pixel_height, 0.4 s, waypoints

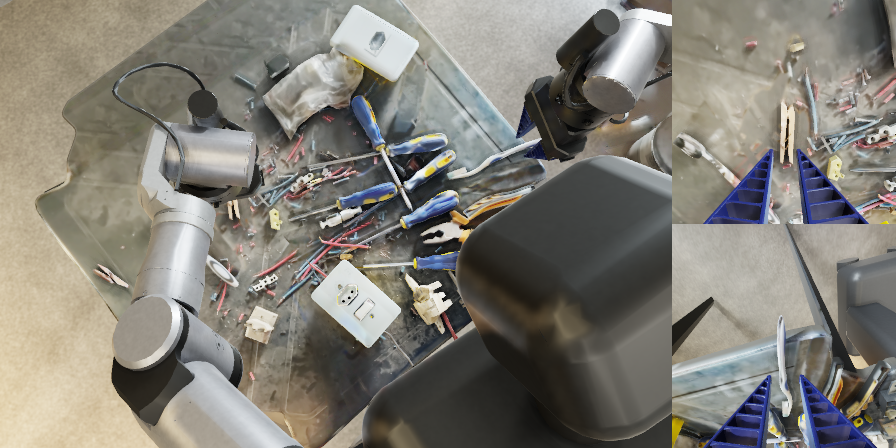R 291 1234 358, -17 98 -6, 34 0 -94, 30. L -165 1234 280, -2 99 10, 98 0 18, 25. Camera 1276, 0 98 19, 100 0 0

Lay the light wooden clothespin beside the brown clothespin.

R526144042500500500499 L231196015501502499501
